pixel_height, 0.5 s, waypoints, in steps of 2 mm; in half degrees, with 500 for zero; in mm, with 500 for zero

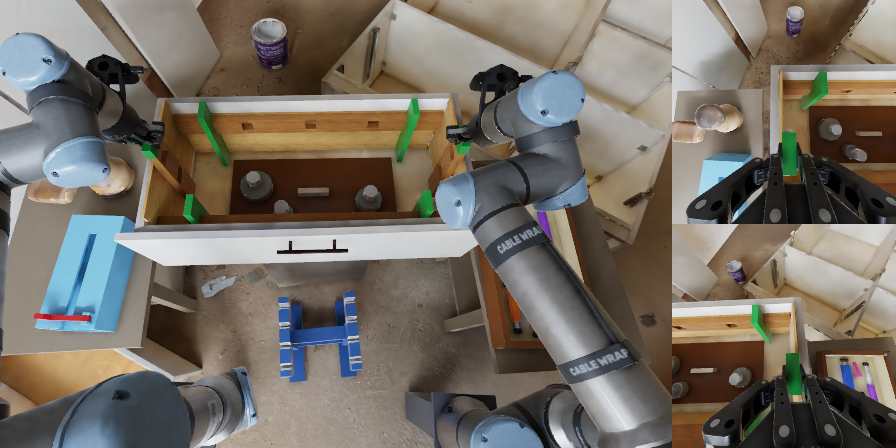R 304 648 466, -2 91 42, 100 0 3, 21. L -393 647 442, -1 97 26, 100 0 3, 22. Camera 1476, 2 93 37, 100 -2 0

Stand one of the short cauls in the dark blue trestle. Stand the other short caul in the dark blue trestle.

R471127437501500500479 L140131437500500500478
